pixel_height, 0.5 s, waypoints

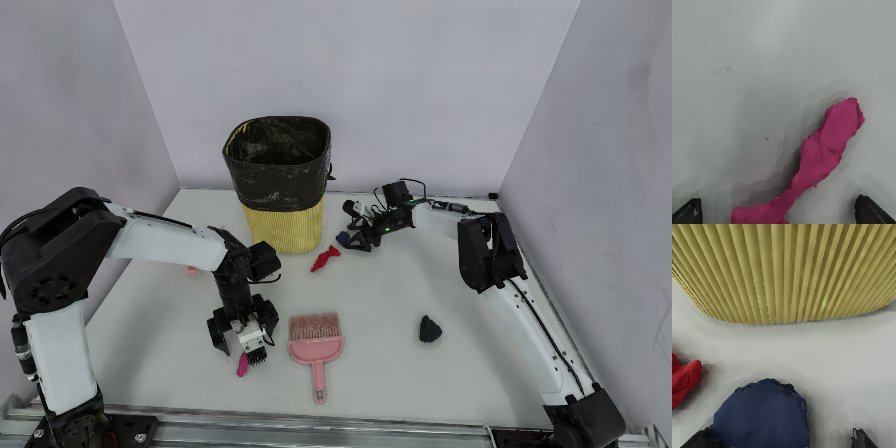R 54 669 700, -80 57 17, 21 1 98, 74. L -179 667 363, 7 98 -20, -88 -3 -48, 89. Camera 682, 1 66 75, 100 -2 0

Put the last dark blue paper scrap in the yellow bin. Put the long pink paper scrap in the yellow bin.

R347237012498498500501 L252339014502499497501
